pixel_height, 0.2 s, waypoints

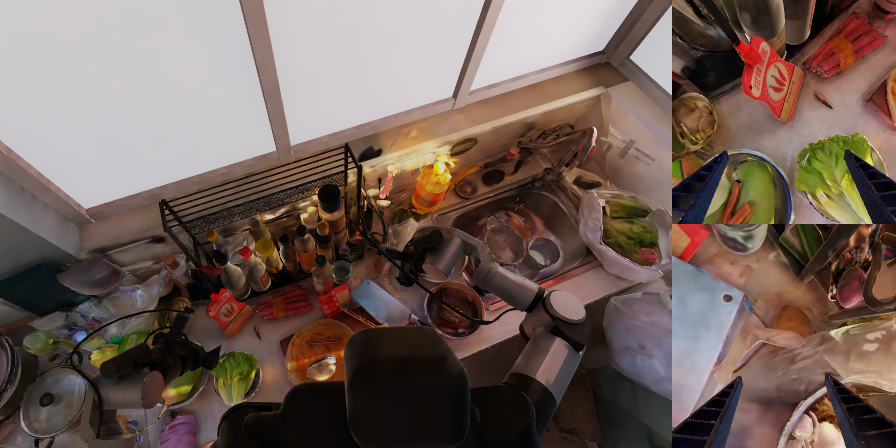R 179 1090 415, -33 91 23, 24 -16 96, 72. L -372 1000 177, 17 84 52, 94 2 -35, 103. Camera 1202, -1 89 46, 100 2 0

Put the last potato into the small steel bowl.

R397265105502499501501
